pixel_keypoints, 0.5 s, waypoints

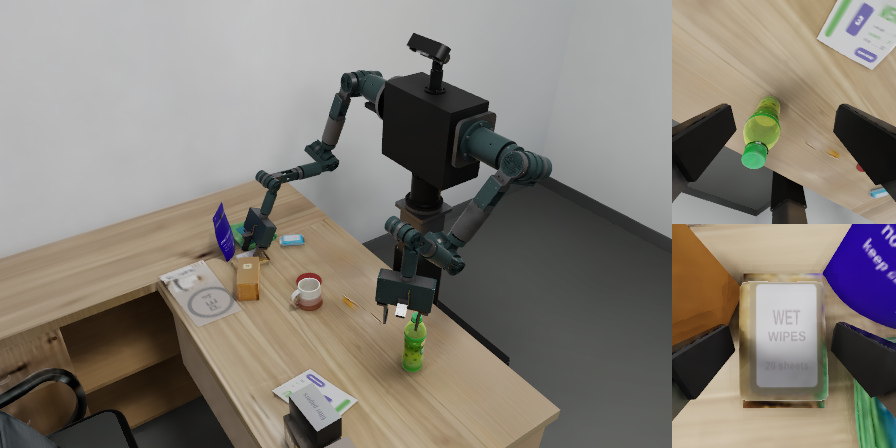R -321 110 2208, -36 87 33, -50 -48 72, 80. L 180 270 1637, -4 83 56, -96 -19 20, 80. Camera 1383, 0 -83 -56

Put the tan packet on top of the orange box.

R424508505419559505409539505 L569596500
